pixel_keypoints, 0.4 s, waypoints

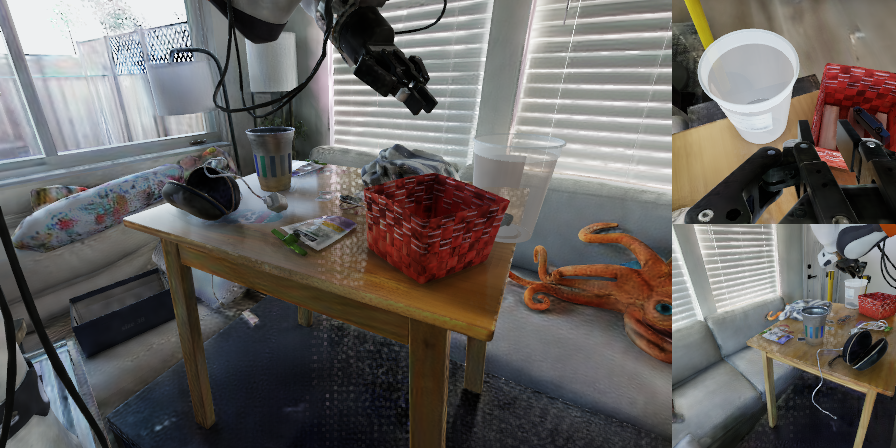R 122 -173 504, 54 80 -27, -74 29 -61, 25. Camera 226, -2 -92 -39

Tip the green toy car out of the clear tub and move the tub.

R585224406643321423624325412
